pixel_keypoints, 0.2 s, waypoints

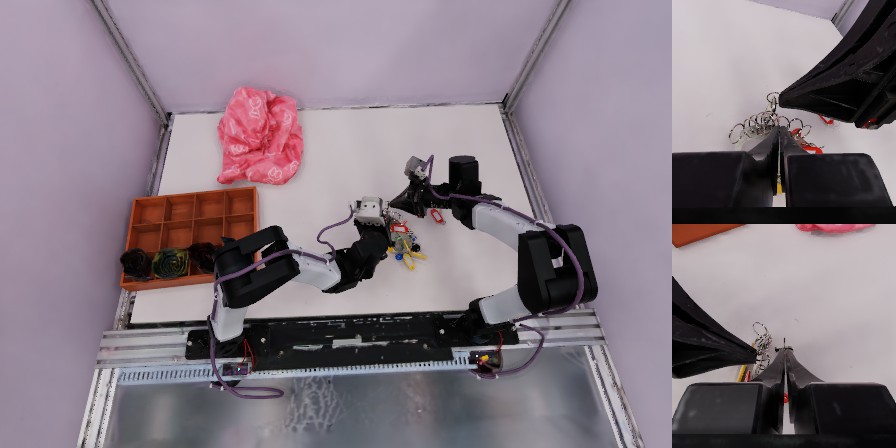R 151 -55 967, -90 -8 44, 30 -84 46, 3. L 130 -17 958, 33 -76 56, 90 7 -44, 2. Camera 947, 0 -47 -89

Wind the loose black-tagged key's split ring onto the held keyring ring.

R603474502555473504557466501 L537546500553491502547490498
